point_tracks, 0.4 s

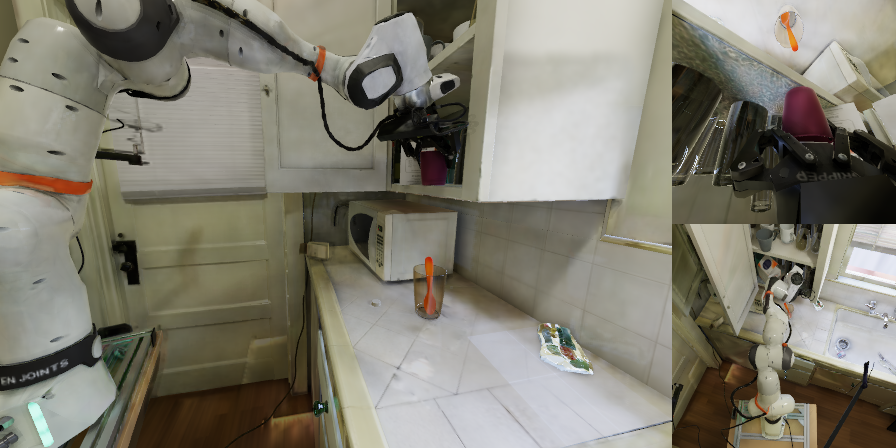R 265 -155 656, 48 67 57, -68 -13 72, 71. Camera 384, -1 -98 -18
0: (423.5, 124.8, 0.588)
1: (453.4, 164.7, 0.623)
2: (420.1, 166.2, 0.689)

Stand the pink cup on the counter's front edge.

0: (412.7, 115.8, 0.572)
1: (436.6, 157.8, 0.620)
2: (418.1, 159.1, 0.657)
